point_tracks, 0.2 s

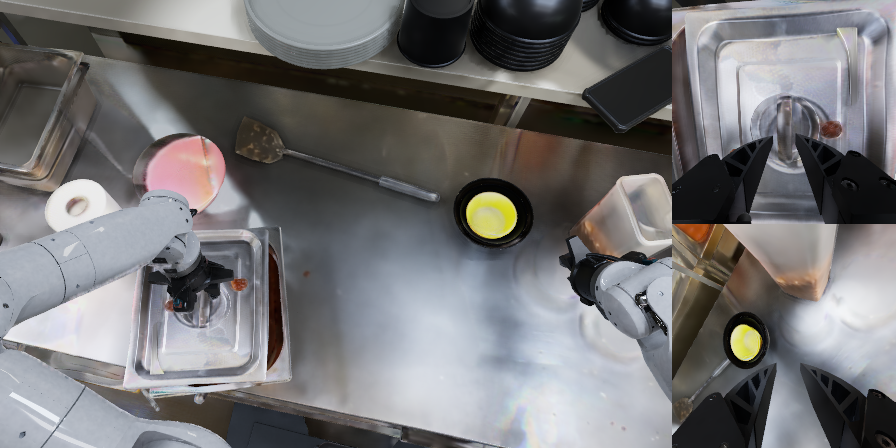R 416 88 912, 2 -5 100, 46 89 4, 29. L -259 140 976, 1 52 85, -100 4 -1, 37. Camera 1081, 0 -41 -91
0: (598.2, 283.8, 0.793)
1: (559.5, 260.5, 0.911)
2: (571.4, 284.2, 0.913)
10: (186.1, 268.7, 0.874)
11: (187.7, 297.0, 0.976)
12: (217.3, 295.7, 0.976)

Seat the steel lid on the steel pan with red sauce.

0: (598.3, 283.6, 0.793)
1: (559.4, 260.2, 0.911)
2: (571.6, 284.4, 0.913)
10: (186.8, 270.0, 0.879)
11: (188.2, 298.2, 0.981)
12: (216.9, 296.9, 0.982)
